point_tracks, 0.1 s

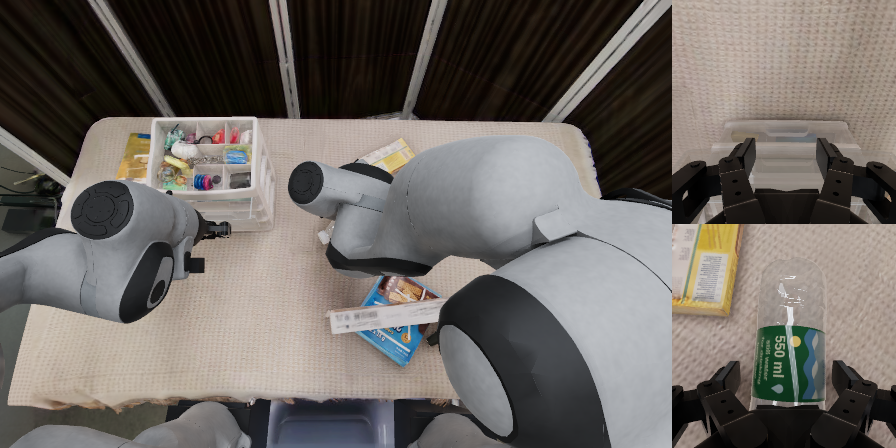R 68 -31 871, 36 10 93, 58 76 -31, 78. L -263 18 735, 1 11 99, -100 2 1, 52. Camera 841, 0 -37 -93
0: (348.0, 203.2, 0.759)
1: (352.3, 196.1, 0.886)
2: (376.7, 226.4, 0.856)
10: (181.5, 227.3, 0.616)
11: (189.3, 233.2, 0.736)
12: (224.7, 232.7, 0.735)

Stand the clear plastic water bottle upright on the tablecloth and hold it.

0: (346.7, 202.1, 0.770)
1: (350.9, 195.3, 0.896)
2: (375.0, 225.3, 0.867)
10: (179.5, 237.3, 0.608)
11: (187.4, 243.0, 0.727)
12: (223.5, 242.4, 0.727)
